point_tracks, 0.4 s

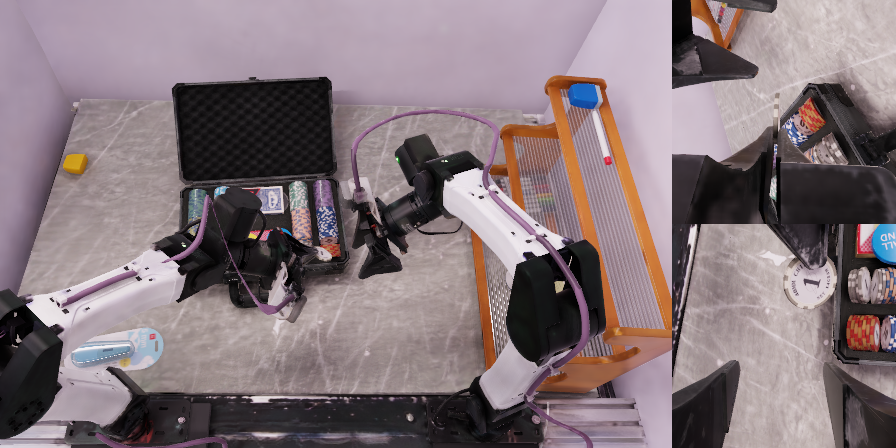R 41 57 897, -80 48 35, -17 -76 63, 60. L -42 53 890, 84 18 51, -42 81 40, 3. Camera 953, 5 -52 -86
0: (418.4, 223.5, 0.855)
1: (364.1, 275.2, 0.872)
2: (354.8, 238.7, 0.923)
10: (247.4, 243.2, 0.829)
11: (309.2, 259.7, 0.894)
12: (314.5, 249.3, 0.885)

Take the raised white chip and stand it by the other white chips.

0: (437.3, 233.2, 0.840)
1: (370.2, 267.4, 0.877)
2: (378.0, 226.6, 0.931)
10: (245.8, 236.0, 0.831)
11: (304.7, 251.3, 0.905)
12: (307.7, 240.4, 0.903)
